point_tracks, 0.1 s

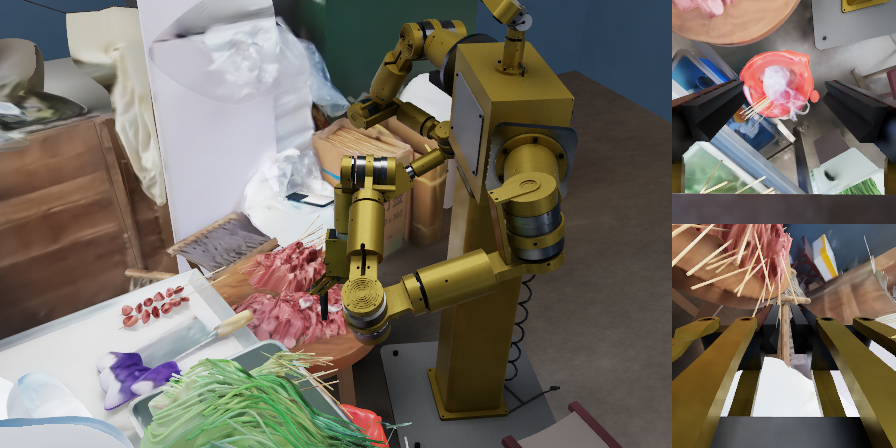R 13 -35 2311, -87 49 2, -49 -87 -7, 11. L 20 207 1732, 0 82 57, 100 6 -8, 77. Camera 1369, 0 -83 -56
0: (376.2, 191.6, 2.309)
1: (343.1, 216.5, 2.312)
2: (337.8, 207.2, 2.310)
10: (345.8, 275.3, 1.664)
11: (367.5, 320.0, 1.728)
12: (323.2, 317.0, 1.736)

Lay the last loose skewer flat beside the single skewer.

0: (365.0, 199.0, 2.316)
1: (332.7, 224.9, 2.322)
2: (327.1, 215.6, 2.320)
10: (345.9, 275.4, 1.664)
11: (367.6, 320.0, 1.728)
12: (323.2, 317.0, 1.736)
